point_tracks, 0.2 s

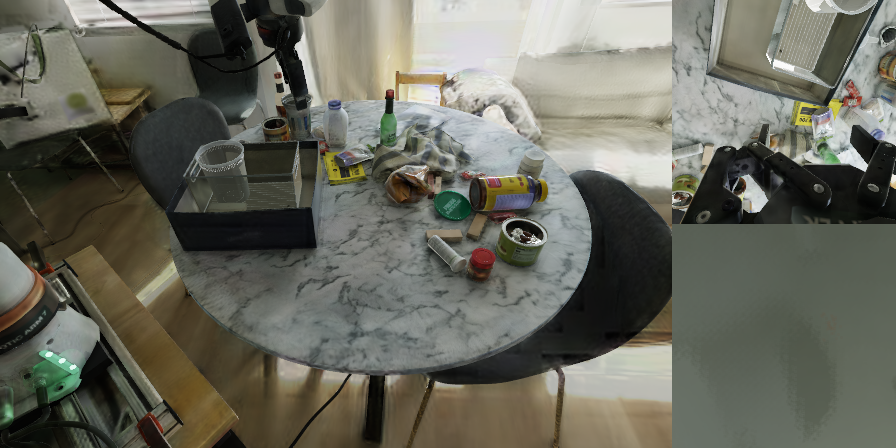R -79 -252 696, 10 56 82, -31 -77 56, 88. Camera 574, -6 -73 -68
0: (282.4, 34.4, 0.598)
1: (303.1, 111.9, 0.666)
2: (289.5, 80.6, 0.727)

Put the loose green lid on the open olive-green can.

0: (330.9, 54.1, 0.614)
1: (347.1, 128.4, 0.677)
2: (339.1, 96.0, 0.742)
